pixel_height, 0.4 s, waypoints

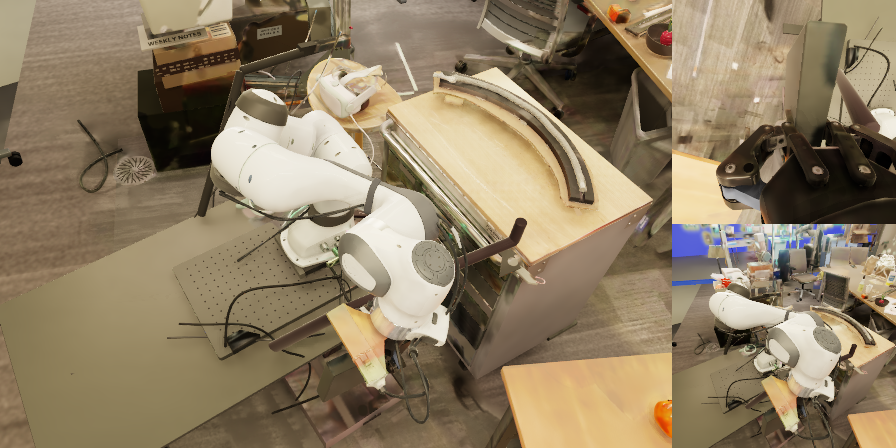R 60 1005 480, -22 97 3, -51 -14 85, 33. Camera 1239, 0 78 62, 100 0 0

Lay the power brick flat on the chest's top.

R422301325481503492467
